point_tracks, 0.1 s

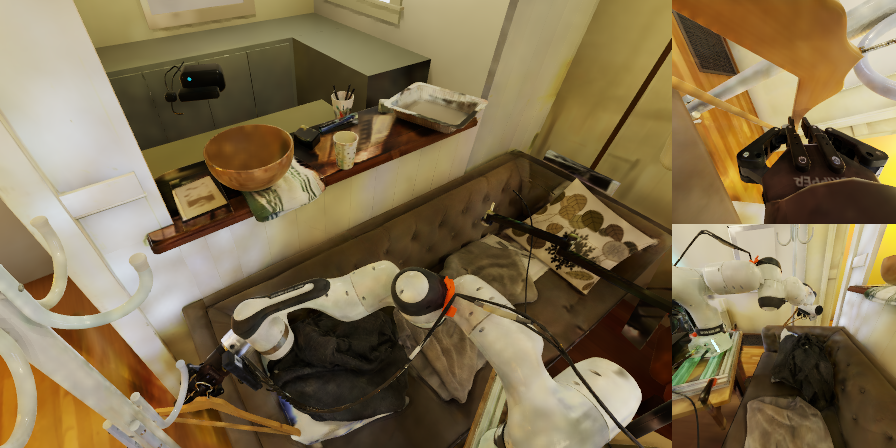R -393 460 876, -66 68 -31, -48 -70 -53, 20. Camera 1045, 0 -73 -69
0: (218.1, 366.0, 0.914)
1: (187.6, 407.6, 0.887)
2: (176.3, 400.9, 0.865)

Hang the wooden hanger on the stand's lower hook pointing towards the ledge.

0: (217.0, 372.2, 0.897)
1: (185.1, 413.8, 0.870)
2: (179.1, 411.1, 0.858)
